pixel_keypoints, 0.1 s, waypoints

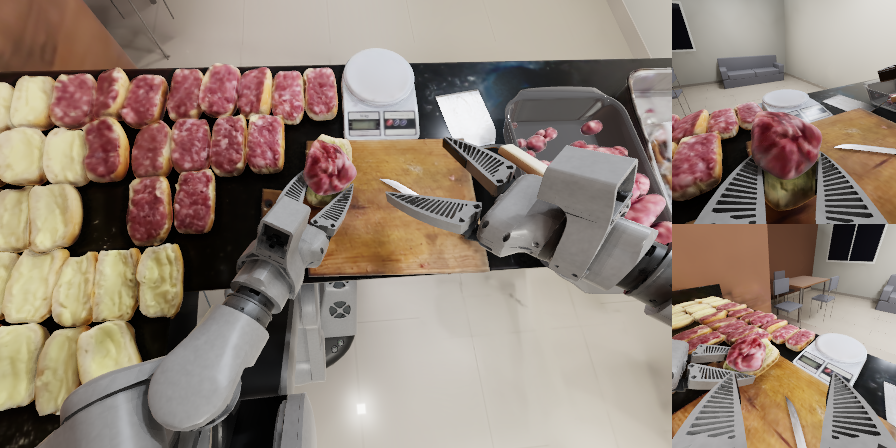R 128 -80 387, -64 -49 60, 71 -66 22, 119. L -14 -73 465, 35 -68 64, 91 41 -6, 70. Camera 494, 4 -27 -96

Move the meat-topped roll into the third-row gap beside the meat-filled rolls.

R666472499553467498613378502 L455506472509447469465418470
